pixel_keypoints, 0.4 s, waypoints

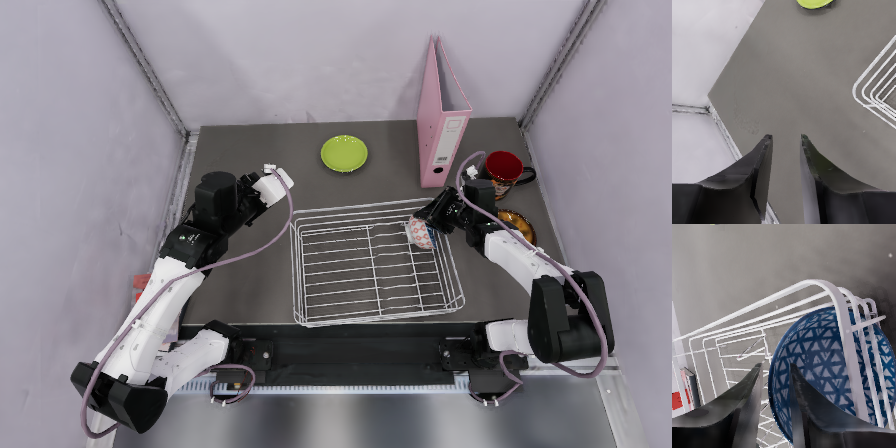R 224 -25 963, -42 -30 85, 71 48 52, 22. L -175 -69 821, 35 -50 79, 63 75 20, 24. Camera 964, -3 -48 -88

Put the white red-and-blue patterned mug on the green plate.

R615505504580478506588488501 L391493500427463499416444501
